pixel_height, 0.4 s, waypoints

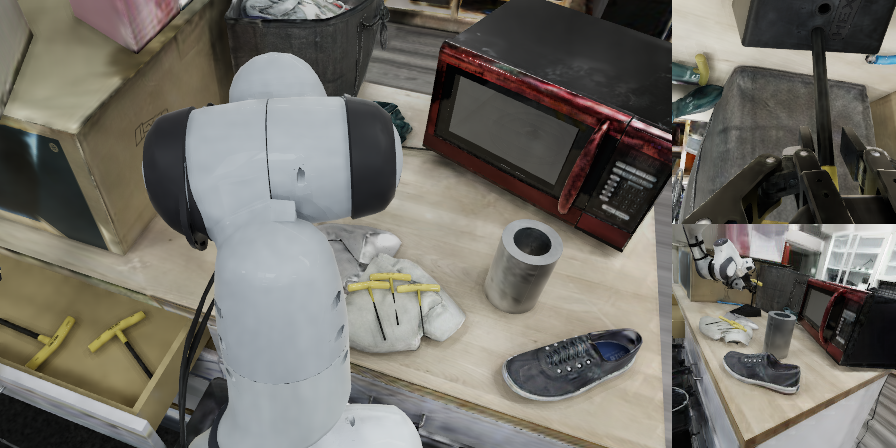R -98 710 859, -7 64 76, -100 0 -9, 27. Camera 854, 0 76 66, 100 1 0

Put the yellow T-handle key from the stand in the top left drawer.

R290137142499499499499
